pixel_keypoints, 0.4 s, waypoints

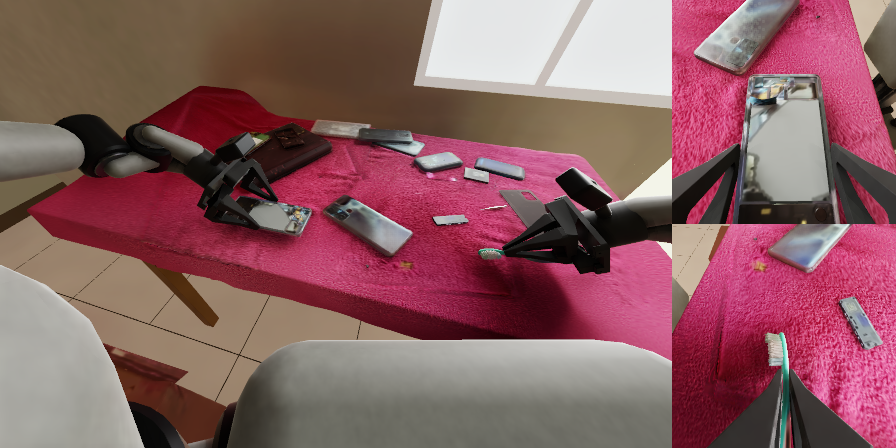R 284 42 381, -79 34 51, 14 -71 69, 5. L -135 -25 440, 74 59 32, -26 70 -67, 72. Base. Camera 329, 1 -70 -72

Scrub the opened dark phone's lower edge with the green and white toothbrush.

R773506518675551521670536510 L367423514417506529434466502 B500500500
